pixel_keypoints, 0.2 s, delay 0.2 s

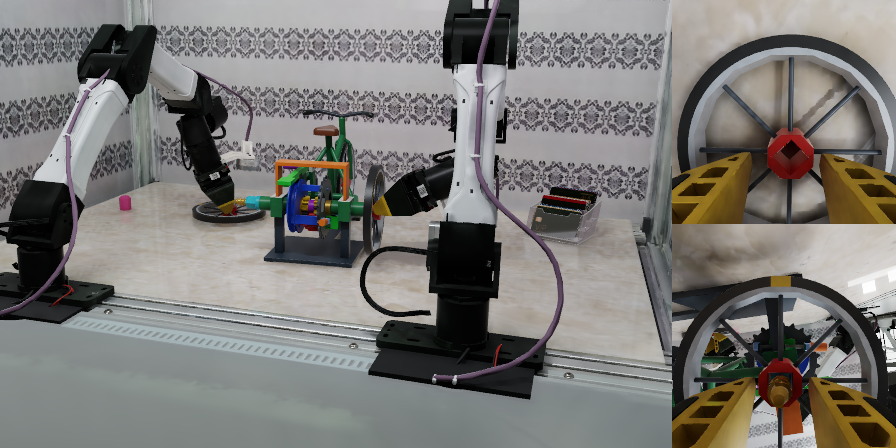R 75 -28 1232, -89 38 24, -21 11 -97, 36. L -227 -39 1548, 31 88 35, 30 26 -92, 44. Camera 398, 1 -96 -27

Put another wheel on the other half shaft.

R614431500548473498544478502 L368391499394476498388464501
